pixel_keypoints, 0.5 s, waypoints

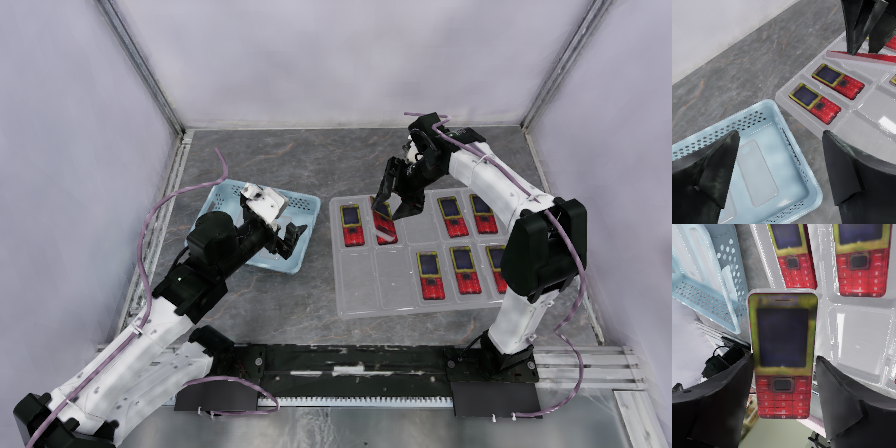R 119 -39 820, -49 34 81, 84 42 33, 55. L -102 -18 720, 60 -58 55, 76 62 -18, 80. Camera 857, -3 -50 -87

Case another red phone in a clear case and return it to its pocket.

R597456587572467617593468588 L412501566459493616419473618
